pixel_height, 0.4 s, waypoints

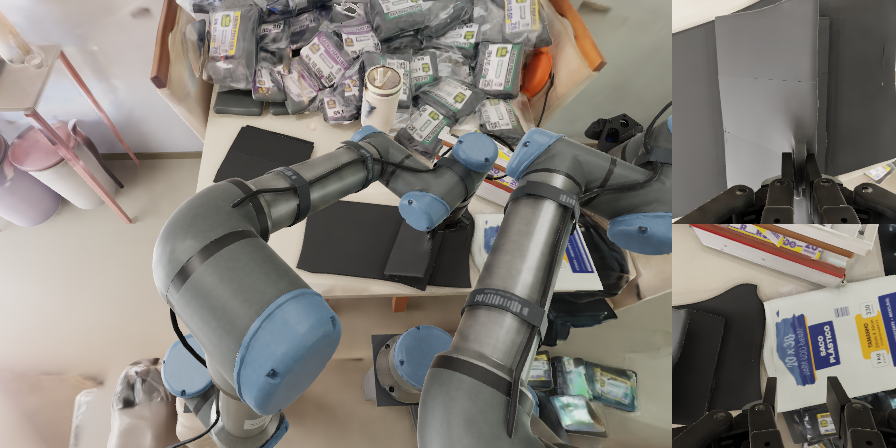R 458 646 388, -1 97 26, 98 5 -17, 35. L 245 820 406, 0 100 0, 93 0 -38, 9. Camera 964, 1 89 46, 100 -1 0

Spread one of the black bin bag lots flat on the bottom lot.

R552203307498502501499 L429201255500500500491
